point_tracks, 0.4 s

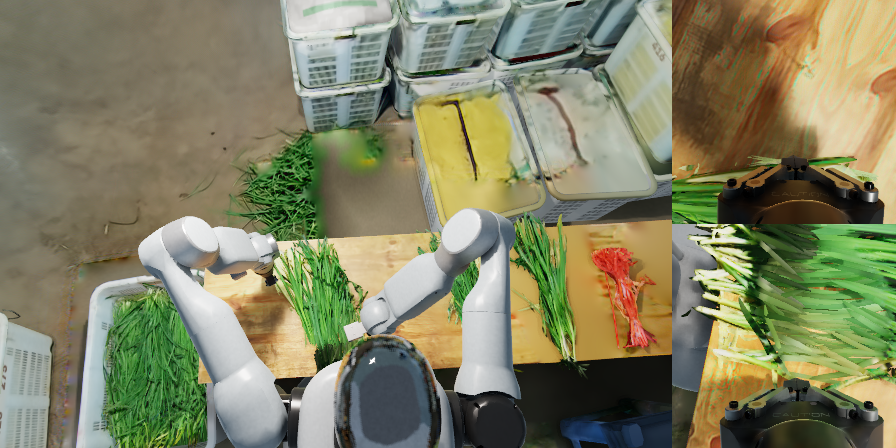R 115 358 1326, 2 41 91, -30 -87 39, 0. L -215 192 1405, 1 40 92, -47 -80 36, 0. Camera 1371, -2 -40 -92
0: (374.8, 330.1, 1.217)
1: (373.3, 339.9, 1.322)
2: (371.1, 333.7, 1.330)
10: (266.2, 270.4, 1.295)
11: (270.9, 278.7, 1.408)
12: (273.4, 283.7, 1.401)

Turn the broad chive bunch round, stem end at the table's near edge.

0: (374.8, 331.0, 1.216)
1: (373.3, 340.6, 1.321)
2: (371.2, 334.5, 1.329)
10: (267.3, 268.8, 1.296)
11: (272.1, 276.9, 1.410)
12: (274.5, 282.0, 1.402)
